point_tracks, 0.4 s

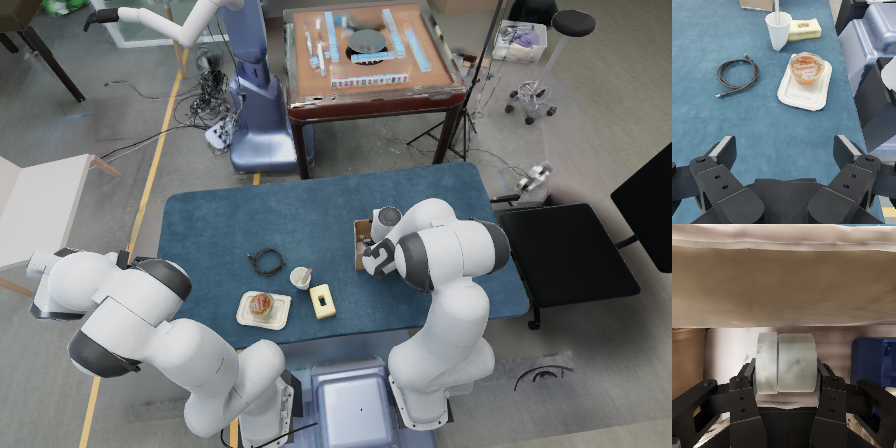R 169 87 1322, 2 34 94, 100 -4 -1, 44. L -548 189 1079, 72 27 64, 13 85 -51, 85. Camera 1233, -3 -50 -86
0: (382.2, 237.1, 1.209)
1: (370.8, 246.5, 1.323)
2: (387.2, 245.9, 1.322)
10: (122.7, 276.7, 1.002)
11: (162.7, 298.8, 1.052)
12: (166.8, 268.1, 1.105)

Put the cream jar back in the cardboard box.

0: (382.0, 237.6, 1.216)
1: (368.6, 246.9, 1.330)
2: (388.9, 246.1, 1.329)
10: (122.6, 276.7, 1.002)
11: (162.7, 298.9, 1.052)
12: (166.8, 268.1, 1.105)
